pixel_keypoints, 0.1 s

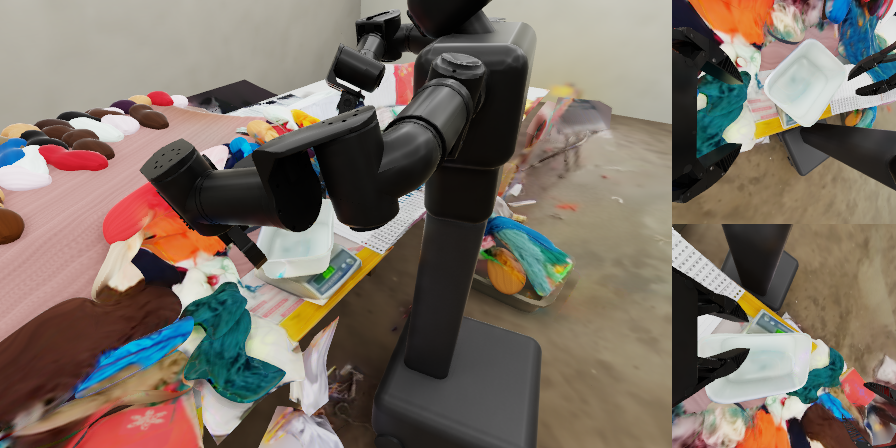R -2 -70 1061, -11 98 18, -99 -11 -3, 47. L -173 65 843, 29 59 75, 64 46 -61, 94. Camera 736, 0 -83 -56

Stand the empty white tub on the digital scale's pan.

R505388500514461500486456500 L388495500
